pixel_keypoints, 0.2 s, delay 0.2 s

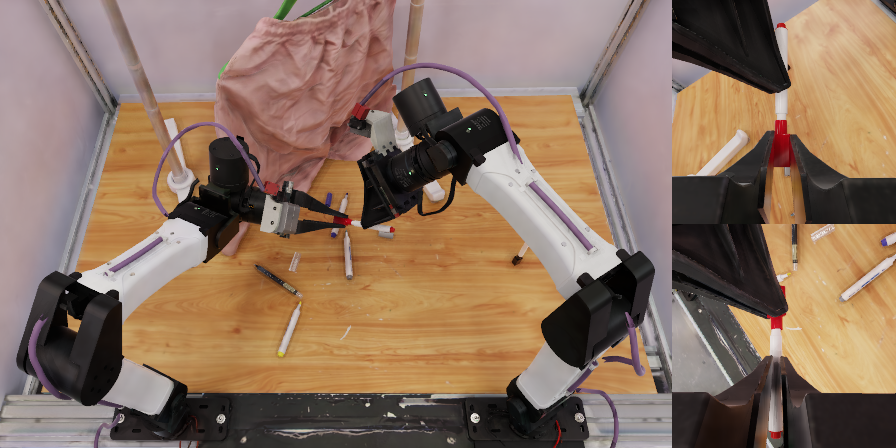R 50 -11 838, -67 32 67, 56 -38 74, 8. L 4 -6 860, 98 18 -2, -18 98 0, 13. Camera 979, -3 -50 -86

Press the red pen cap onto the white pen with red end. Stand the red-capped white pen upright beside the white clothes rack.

R589448500526492502532485495 L433474493505505490507486489
